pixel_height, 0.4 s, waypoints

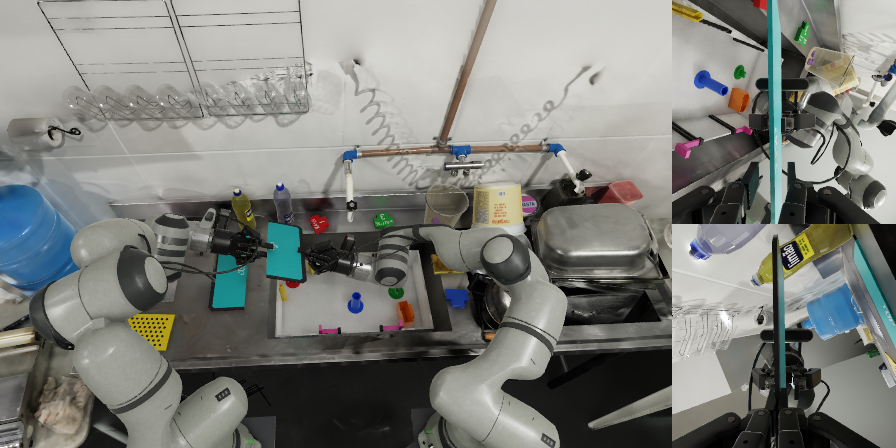R -110 1105 647, -95 -28 13, -30 86 -41, 5. L -208 1062 627, 95 32 -2, 30 -86 41, 29. Camera 1250, 0 83 56, 100 0 0

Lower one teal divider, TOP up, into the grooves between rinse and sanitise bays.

R301252145500500500495 L270250185500499501501
